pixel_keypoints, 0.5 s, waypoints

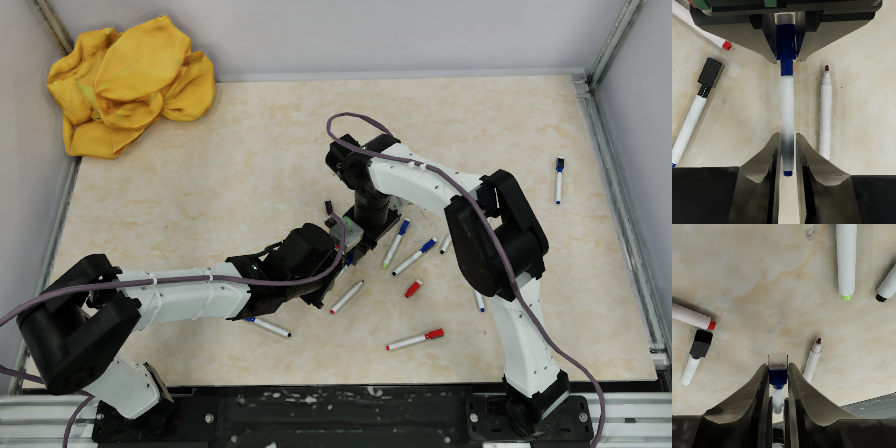R 35 56 1028, -1 54 84, 75 56 -36, 12. L -14 101 998, 49 -9 87, 73 59 -35, 8. Camera 975, -3 -48 -87

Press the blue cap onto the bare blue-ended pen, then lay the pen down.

R523491499509532503531558495 L454605500495590501487580498
